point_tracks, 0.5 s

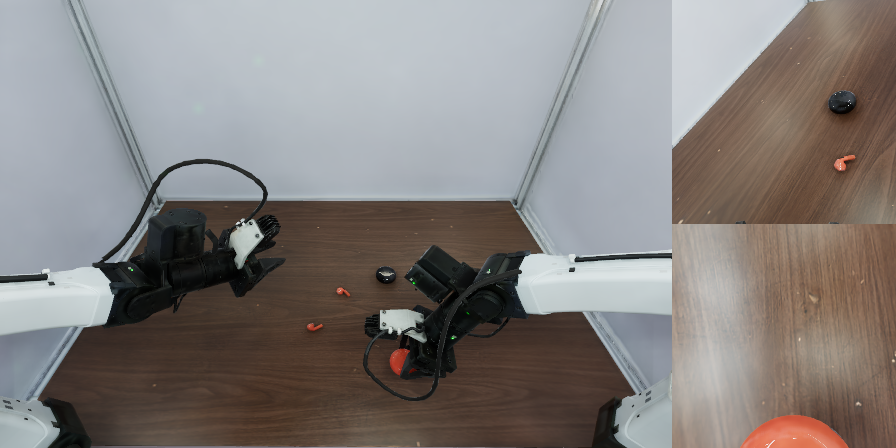R 124 241 618, -43 70 57, 11 -59 80, 50. L -115 55 646, 70 -13 71, 52 77 -37, 37. Camera 654, 0 -77 -63
0: (447.9, 324.2, 0.550)
1: (407.4, 379.5, 0.590)
2: (405.3, 343.8, 0.647)
10: (212.1, 268.0, 0.561)
11: (280.9, 266.3, 0.635)
12: (266.7, 241.4, 0.656)

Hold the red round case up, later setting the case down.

0: (407.4, 248.8, 0.598)
1: (370.4, 307.1, 0.623)
2: (375.1, 287.1, 0.681)
10: (246.6, 293.9, 0.618)
11: (313.7, 299.1, 0.657)
12: (312.0, 269.2, 0.646)
